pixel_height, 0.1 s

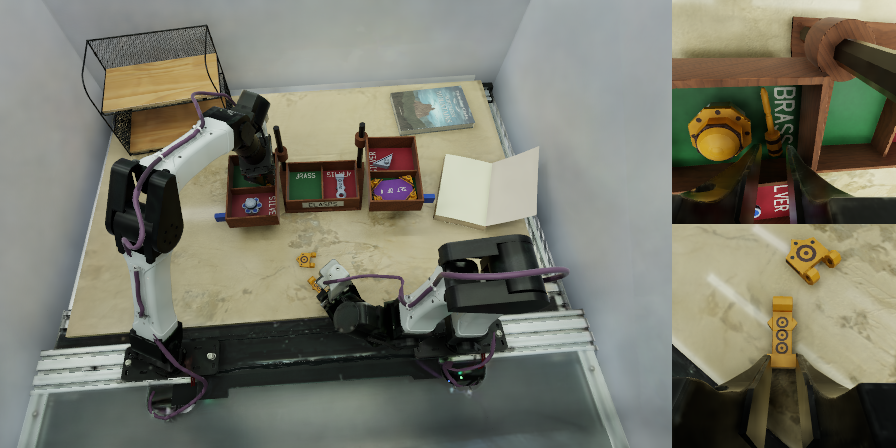R -27 884 283, -61 45 65, 72 -1 69, 22. L -179 825 563, 9 94 32, 99 -13 10, 21. Camera 902, -1 88 47, 100 1 0

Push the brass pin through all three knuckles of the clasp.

R327295019500500500478 L266179075500500500499
